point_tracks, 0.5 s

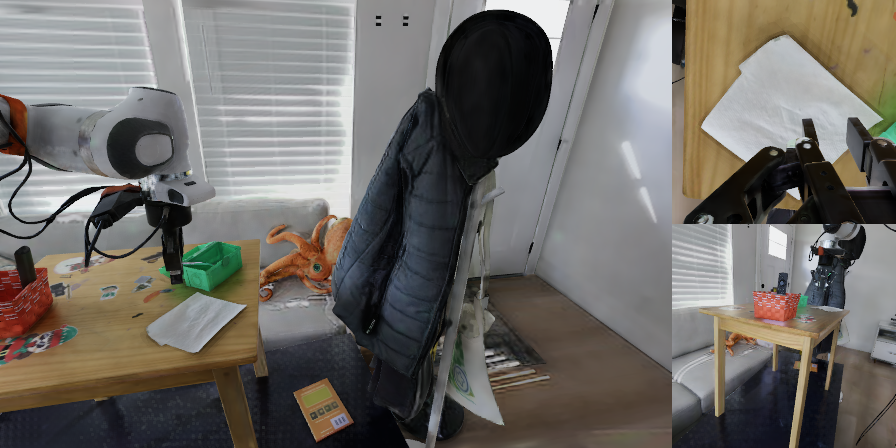R -323 101 661, -9 92 39, -36 -39 85, 28. Camera 463, 1 -92 -39
0: (170.4, 219.4, 0.614)
1: (176.1, 280.4, 0.641)
2: (177.4, 268.0, 0.681)

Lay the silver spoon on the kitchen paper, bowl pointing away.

0: (175.2, 198.4, 0.678)
1: (181.1, 254.6, 0.705)
2: (172.2, 246.1, 0.734)
